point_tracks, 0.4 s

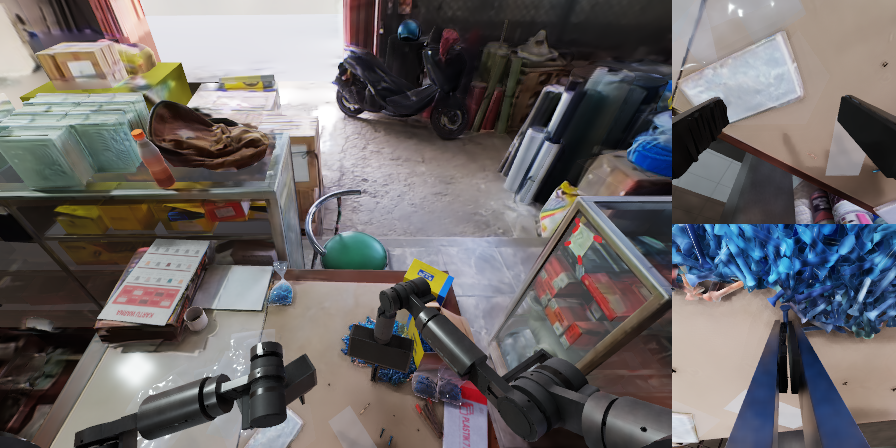R 110 437 919, -6 85 52, 96 20 -21, 2. L -122 450 774, 1 73 68, 83 -39 41, 80. Base. Camera 965, -1 -73 -68
0: (379.7, 349.0, 0.856)
1: (370.5, 374.9, 0.921)
2: (378.1, 377.2, 0.916)
10: (279.3, 391.5, 0.692)
11: (303.6, 397.5, 0.794)
12: (266.8, 423.4, 0.753)
base: (0.000, 0.000, 0.000)

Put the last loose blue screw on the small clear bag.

0: (378.1, 355.6, 0.834)
1: (369.2, 381.8, 0.899)
2: (376.2, 383.9, 0.894)
